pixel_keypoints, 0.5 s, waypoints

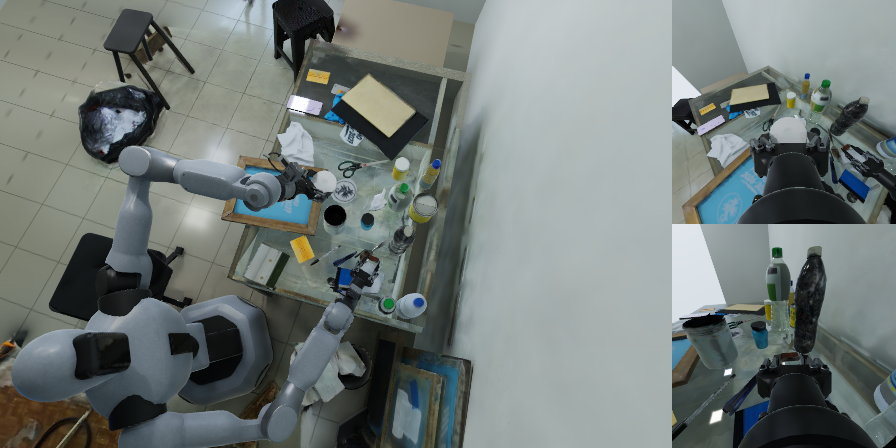R 145 137 1402, 49 -59 64, 84 52 -16, 46. L -39 -136 1217, 55 -15 82, 57 79 -23, 86. Camera 1441, 0 -29 -96

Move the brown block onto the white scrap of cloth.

R518584487534552483539558488 L466443500494451504483429496
